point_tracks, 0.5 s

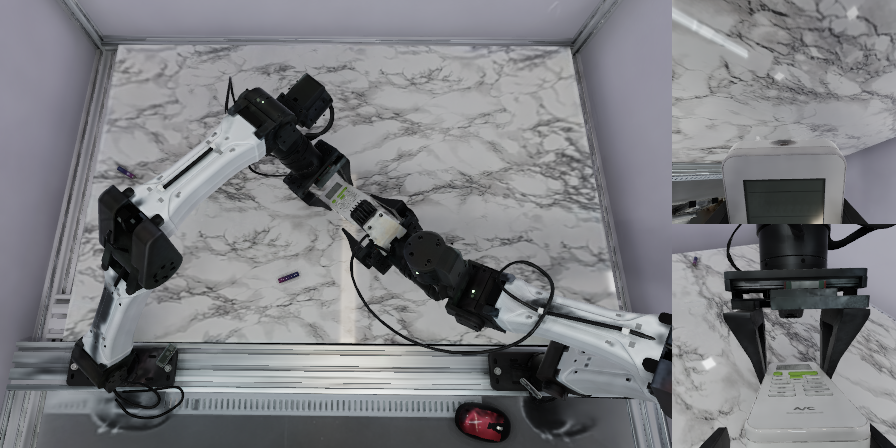R 45 -11 739, -62 -54 57, 66 -75 2, 73. L 2 -57 797, 55 50 67, 66 -75 1, 55. Camera 863, 0 -30 -95
0: (412.3, 257.9, 0.671)
1: (344.4, 237.5, 0.738)
2: (379.9, 197.5, 0.740)
10: (298.2, 154.6, 0.716)
11: (350.3, 178.7, 0.798)
12: (323.8, 208.5, 0.797)

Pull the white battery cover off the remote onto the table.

0: (411.0, 253.6, 0.677)
1: (343.8, 233.8, 0.745)
2: (378.9, 194.3, 0.747)
10: (298.2, 154.6, 0.716)
11: (348.4, 180.8, 0.798)
12: (325.7, 206.4, 0.797)
